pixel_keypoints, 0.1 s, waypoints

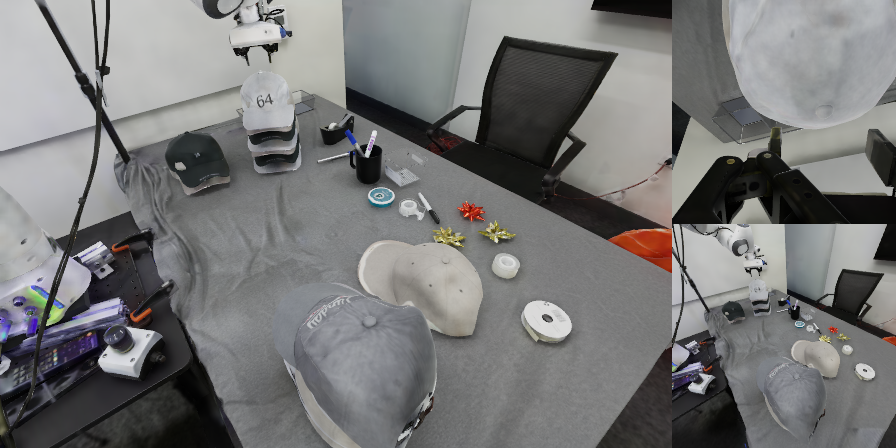R -246 -522 1059, -4 32 95, -98 16 -10, 65. Camera 617, -6 -74 -67

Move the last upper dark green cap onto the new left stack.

R388199444413251452381257443
